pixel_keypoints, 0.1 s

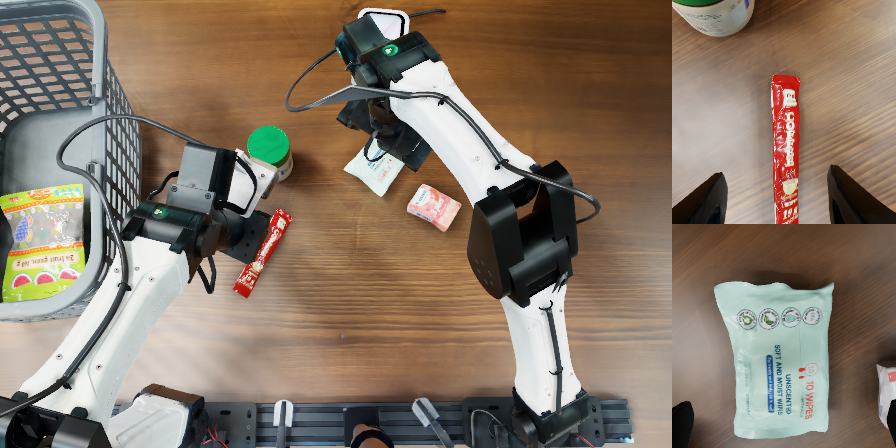R 82 -130 894, 8 19 98, 81 56 -18, 101. L -127 3 832, 22 -3 98, 89 42 -19, 48. Camera 904, -1 -30 -95

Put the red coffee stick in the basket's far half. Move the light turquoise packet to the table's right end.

R549339514518353512580414512 L385522536437537530402510531
